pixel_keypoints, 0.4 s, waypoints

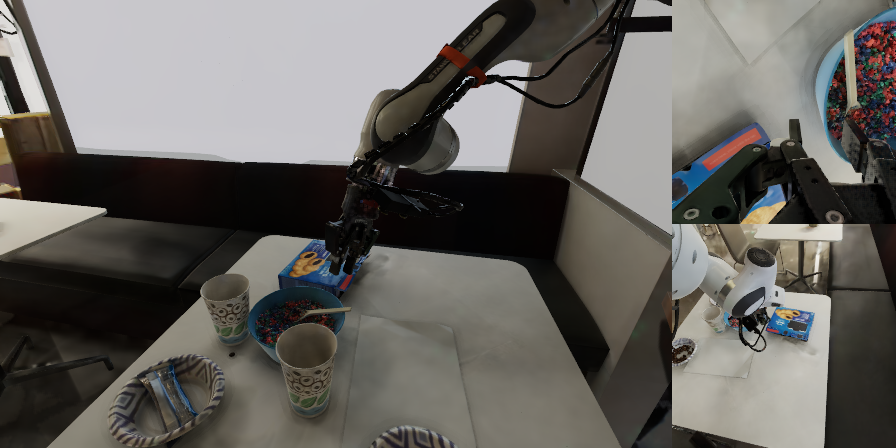R 12 89 651, -29 94 17, -69 -8 -72, 36. Camera 461, -1 -91 -41

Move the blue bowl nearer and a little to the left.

R520483491511569484492569482
